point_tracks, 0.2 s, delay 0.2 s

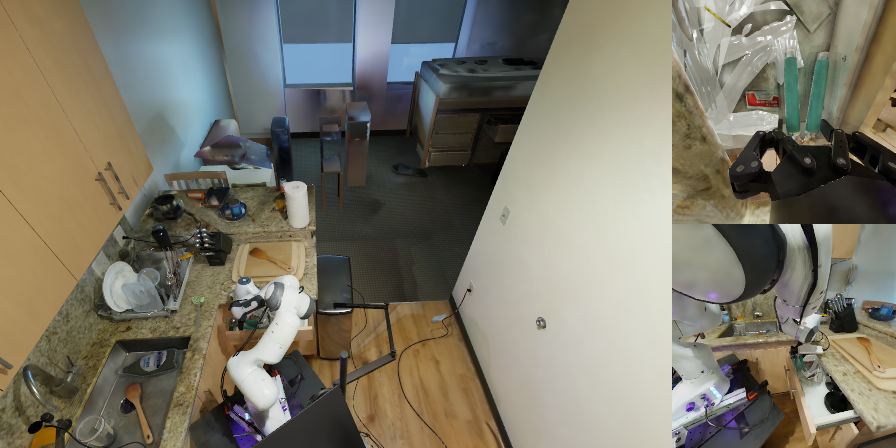R -530 567 1813, -19 81 55, 4 57 -82, 68. Camera 1547, 0 -75 -67
0: (243.2, 309.8, 1.747)
1: (244.1, 317.6, 1.849)
2: (241.0, 330.4, 1.777)

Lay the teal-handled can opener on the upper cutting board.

0: (243.4, 309.7, 1.746)
1: (243.4, 321.3, 1.827)
2: (242.1, 326.3, 1.798)
